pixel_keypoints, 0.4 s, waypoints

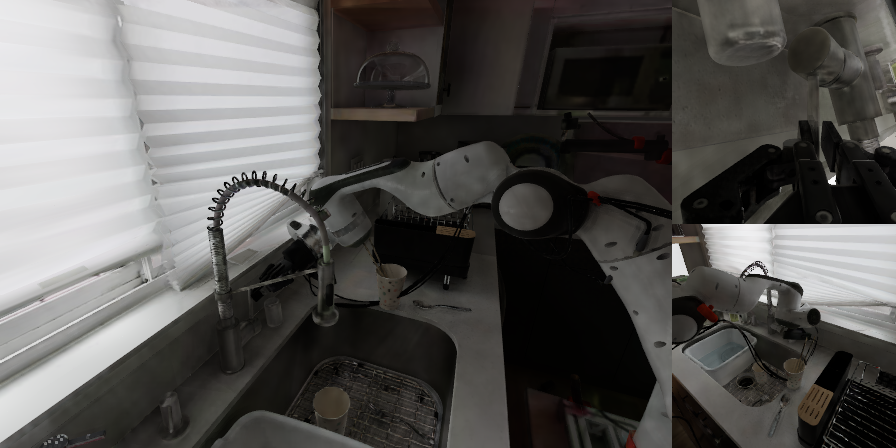R -192 169 778, -71 62 -34, 48 7 -87, 10. Camera 558, 0 -93 -36

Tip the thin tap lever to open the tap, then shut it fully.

R449549451413603469415609481
